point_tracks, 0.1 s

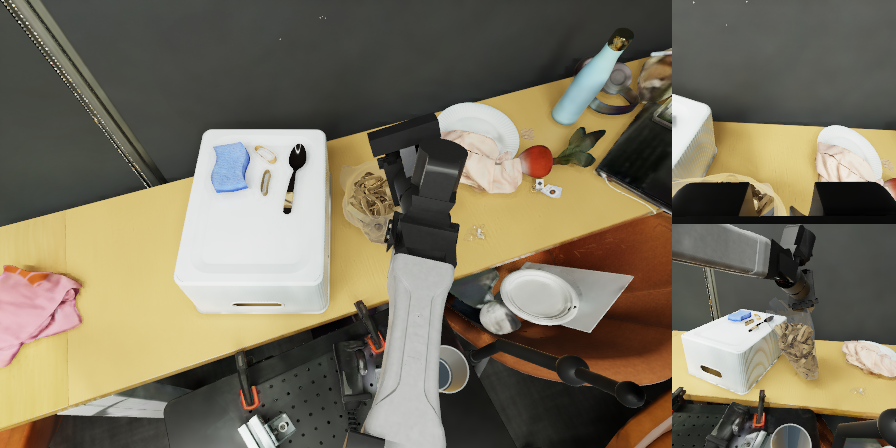R 125 -88 671, -3 -62 79, 95 -26 -17, 9. Camera 827, 0 -45 -89
0: (422.9, 214.8, 0.577)
1: (400.3, 175.6, 0.674)
2: (416.6, 170.8, 0.669)

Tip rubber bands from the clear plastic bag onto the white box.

0: (399.8, 204.7, 0.520)
1: (392.9, 155.4, 0.609)
2: (404.7, 150.3, 0.600)
